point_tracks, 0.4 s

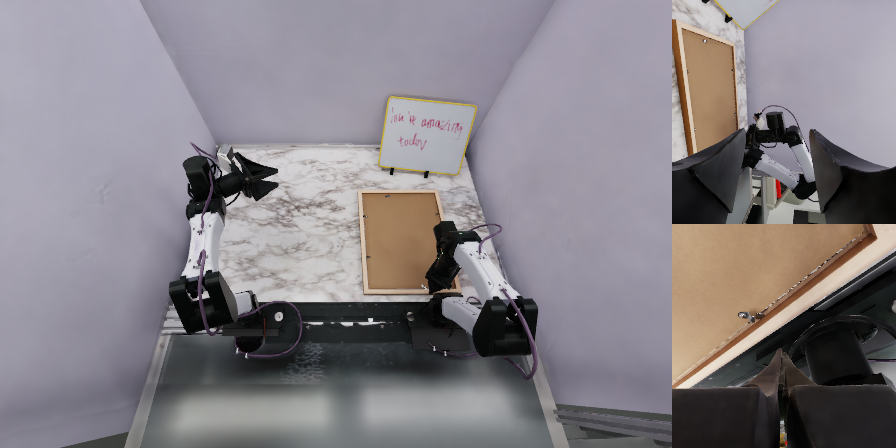R 317 214 918, 6 60 80, 75 50 -43, 0. L -183 -136 803, 78 -47 41, 14 -50 -85, 60. Camera 959, 1 -49 -87
0: (441.4, 272.3, 0.822)
1: (429.8, 287.3, 0.922)
2: (435.3, 290.9, 0.913)
10: (233.4, 194.4, 0.754)
11: (271.6, 167.2, 0.769)
12: (273.1, 185.2, 0.837)

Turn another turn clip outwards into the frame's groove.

0: (439.0, 268.3, 0.831)
1: (425.2, 280.3, 0.936)
2: (431.2, 282.5, 0.932)
10: (233.5, 194.5, 0.754)
11: (271.6, 167.2, 0.769)
12: (273.1, 185.4, 0.837)
